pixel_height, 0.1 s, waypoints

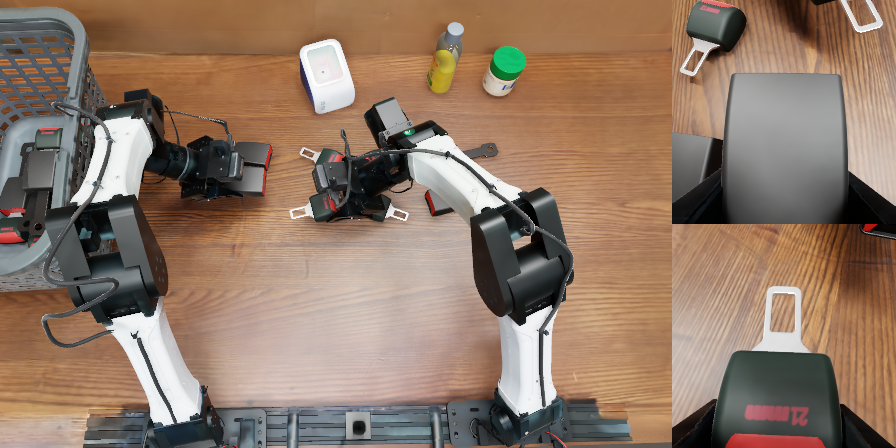R 0 821 345, -70 70 -15, -26 -6 96, 51. L -169 800 382, 70 71 7, -5 14 -99, 49. Camera 888, 1 94 35, 100 -1 0

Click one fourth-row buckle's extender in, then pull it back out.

R332219099506500502479 L244197120501499494481
